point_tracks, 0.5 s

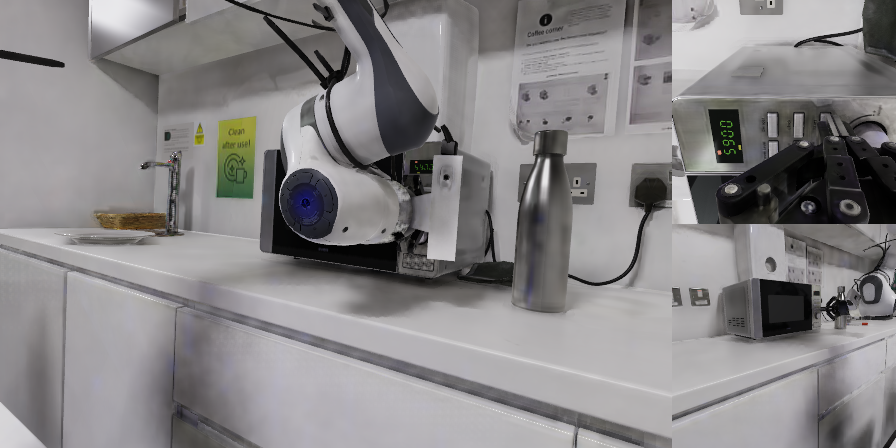R 153 -15 691, 53 2 84, -8 100 3, 0. Camera 131, 5 -100 -4
0: (397.0, 212.7, 0.590)
1: (426.2, 209.6, 0.691)
2: (425.2, 221.3, 0.691)

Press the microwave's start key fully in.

0: (401.9, 212.4, 0.603)
1: (430.2, 209.8, 0.704)
2: (429.5, 221.5, 0.704)
